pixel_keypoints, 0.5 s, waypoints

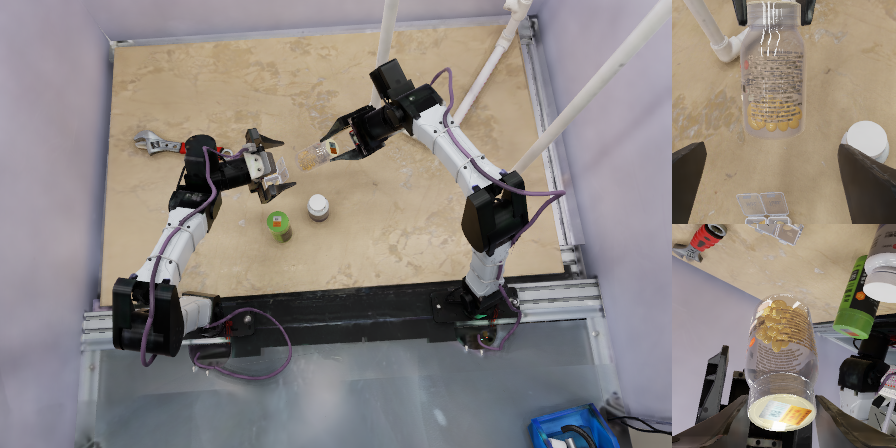R -8 -162 1090, -69 25 68, 44 89 13, 39. L -109 -129 1100, 91 -28 32, 31 95 -4, 86. Camera 1215, -1 -27 -96

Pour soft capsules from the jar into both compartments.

R538355500494380503498393499 L419417515479434514464361514
